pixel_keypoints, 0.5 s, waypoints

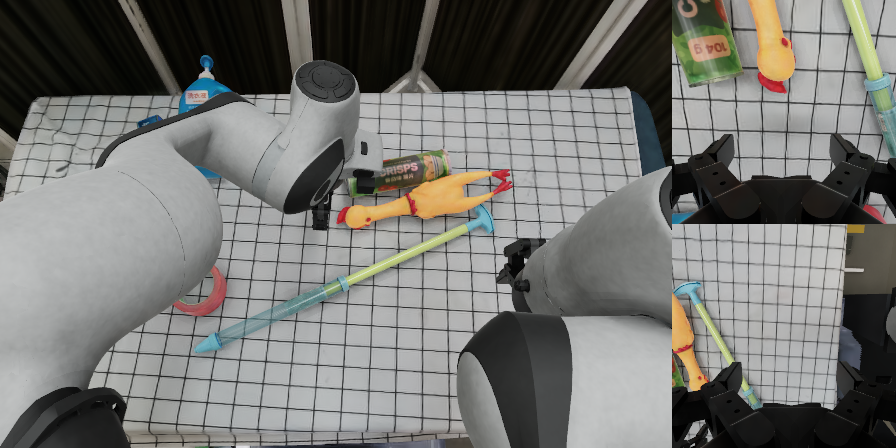R 209 112 535, 2 36 93, 0 93 -36, 85. L -27 -42 808, -5 37 93, -3 93 -37, 85. Camera 852, -1 -36 -93

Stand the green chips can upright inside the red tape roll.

L563354531550450524539372524
